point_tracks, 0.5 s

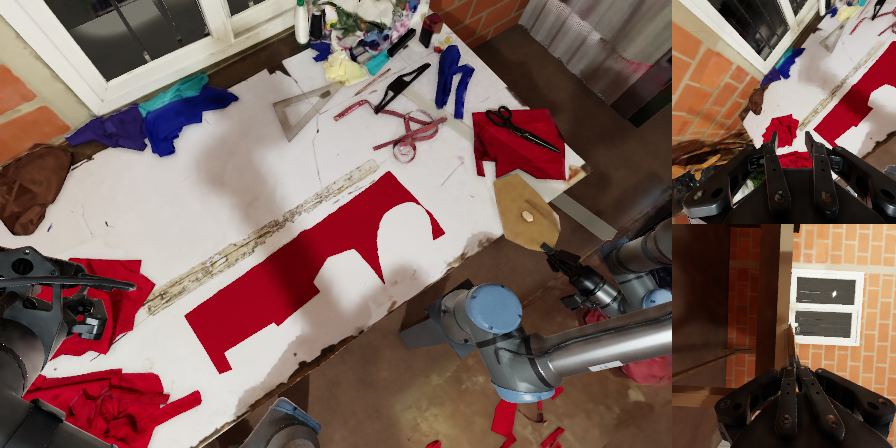R 626 71 1146, -72 -65 25, -5 -31 -95, 3. L -355 86 490, -34 -18 92, 88 28 38, 45. Camera 1112, 0 -34 -94
0: (579.4, 274.9, 1.115)
1: (542.6, 248.5, 1.156)
2: (546.1, 246.6, 1.135)
10: (19.9, 331.6, 0.379)
11: (88.1, 296.1, 0.502)
12: (30.1, 285.4, 0.478)

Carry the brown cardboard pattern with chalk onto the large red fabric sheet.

0: (585.4, 280.5, 1.094)
1: (547.9, 253.3, 1.134)
2: (551.2, 251.6, 1.114)
10: (19.9, 331.7, 0.379)
11: (88.4, 296.2, 0.503)
12: (30.1, 285.4, 0.478)
